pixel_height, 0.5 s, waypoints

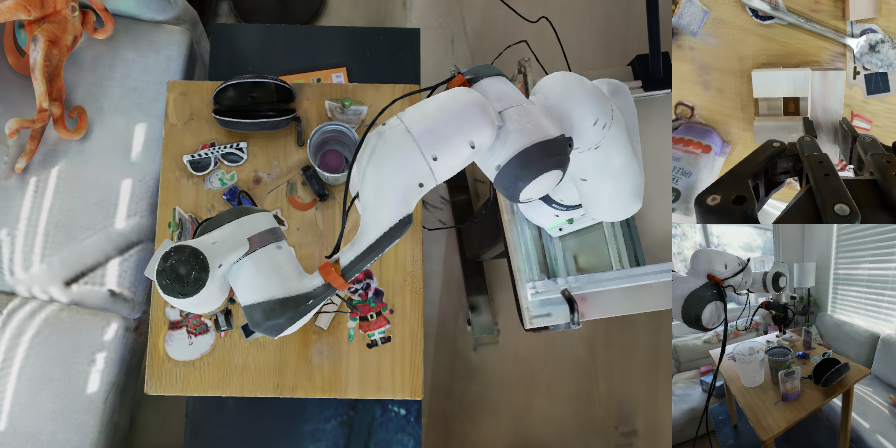R -194 1163 111, -2 100 1, 27 2 -96, 24. Camera 1235, 0 98 20, 100 0 0

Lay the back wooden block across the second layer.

R221295055499497498476
